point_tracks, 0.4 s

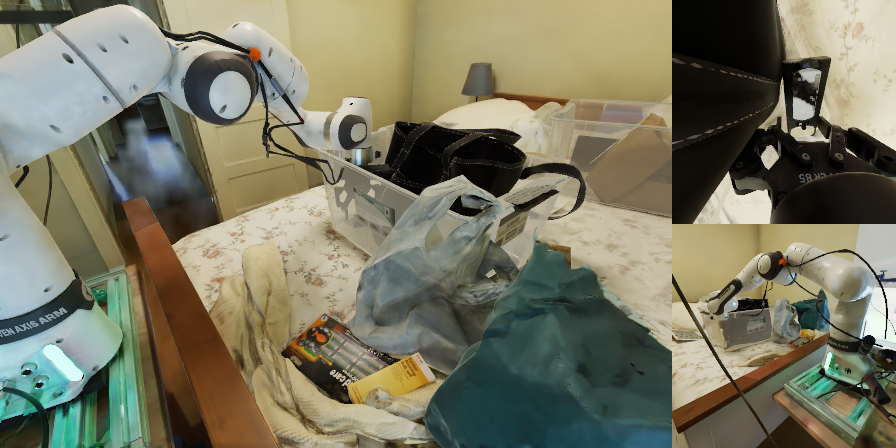R 68 -24 1026, 4 92 40, -99 8 -8, 66. Camera 534, -4 -86 -50
0: (357.3, 178.9, 0.978)
1: (371.4, 215.3, 1.029)
2: (344.2, 217.4, 1.022)

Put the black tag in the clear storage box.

0: (357.3, 178.2, 0.976)
1: (371.4, 214.7, 1.027)
2: (344.0, 216.8, 1.021)
